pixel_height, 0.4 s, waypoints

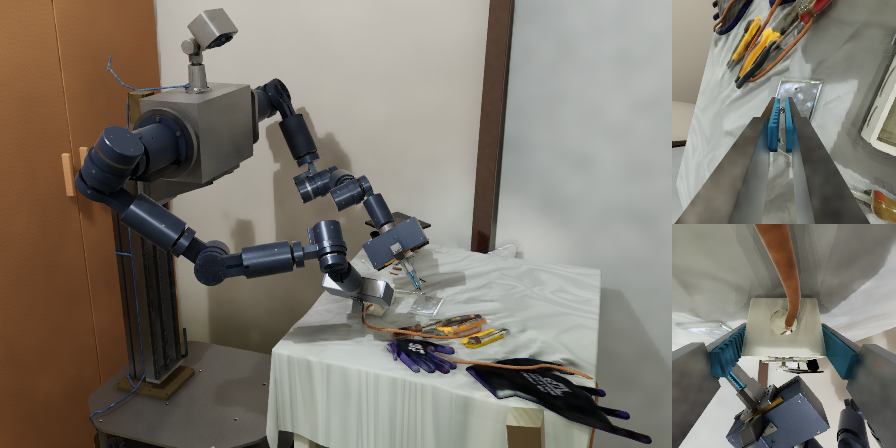R 93 838 1705, 32 65 69, -91 0 42, 61. L 213 807 1751, 44 71 -55, -85 53 1, 5. Camera 871, 0 34 94, 100 0 0

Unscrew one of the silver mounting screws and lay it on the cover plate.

R372302033500500500492 L420287054507529485495
